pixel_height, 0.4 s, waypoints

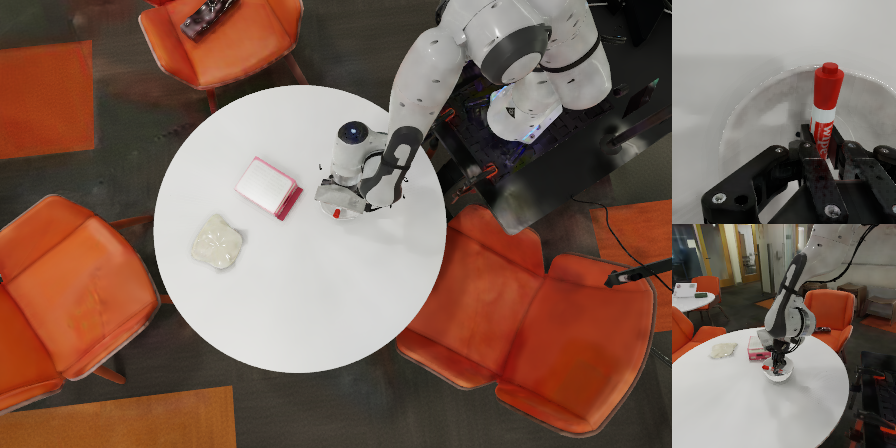R 11 1256 297, -8 96 -26, -95 0 30, 17. Camera 1297, 0 98 18, 100 0 0

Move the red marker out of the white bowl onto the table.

R341197117500500500483
